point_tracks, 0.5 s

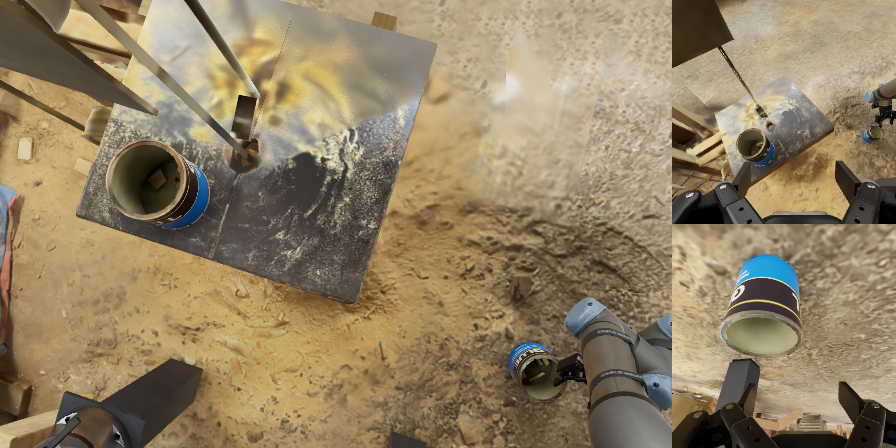R 517 375 1393, -38 57 72, 83 56 0, 87. L -263 143 566, 43 -46 78, 67 74 6, 88. Camera 1620, -9 0 -100
0: (609.5, 372.4, 1.306)
1: (551.3, 380.9, 1.393)
2: (591.8, 408.2, 1.393)
10: (-85.9, 489.9, 0.472)
11: (83.4, 427.4, 0.569)
12: (-1.4, 340.6, 0.562)

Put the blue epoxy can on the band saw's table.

0: (605.7, 372.5, 1.324)
1: (556.1, 386.0, 1.411)
2: (581.2, 402.9, 1.410)
10: (-85.8, 490.0, 0.472)
11: (83.5, 427.5, 0.569)
12: (-1.2, 340.6, 0.562)
